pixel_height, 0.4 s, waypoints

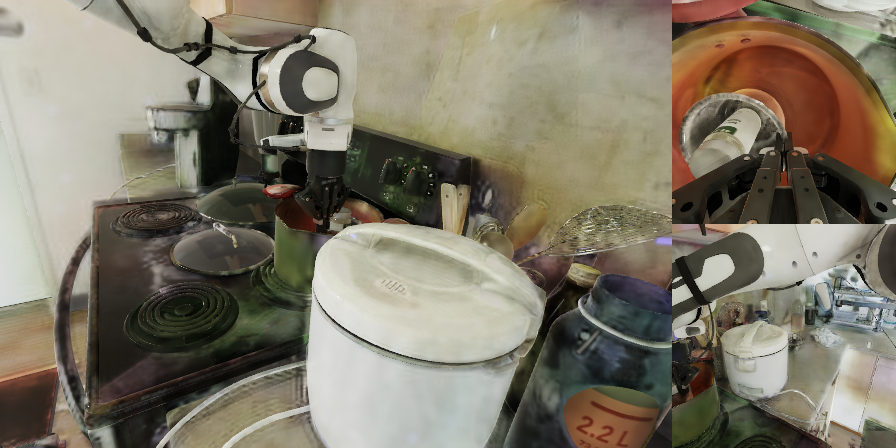R -5 284 637, 1 100 -1, -71 0 -71, 4. Camera 392, 3 39 92, 100 -8 0

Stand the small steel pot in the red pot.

R322237087501503500496
